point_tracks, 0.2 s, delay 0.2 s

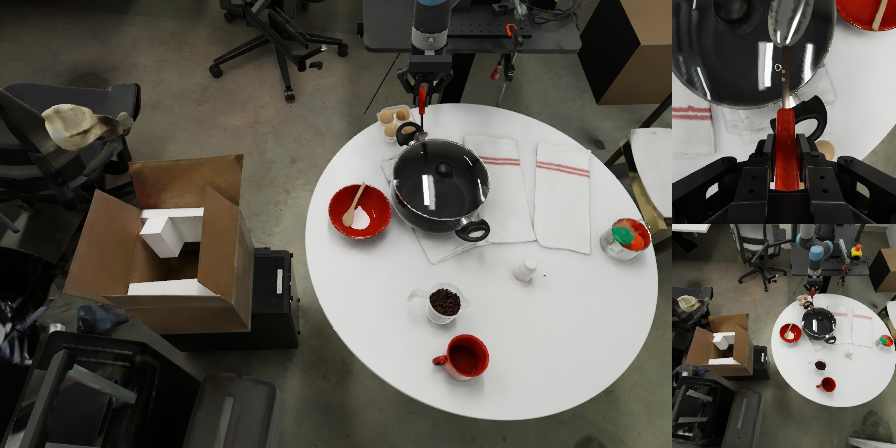R 211 -307 1159, 5 60 79, -100 -3 8, 16. Camera 1106, 0 -47 -88
0: (427.2, 55.5, 1.063)
1: (429.6, 99.0, 1.157)
2: (414.7, 98.9, 1.160)

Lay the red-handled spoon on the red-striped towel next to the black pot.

0: (503.0, 60.9, 1.044)
1: (495.6, 103.8, 1.140)
2: (487.1, 103.8, 1.142)
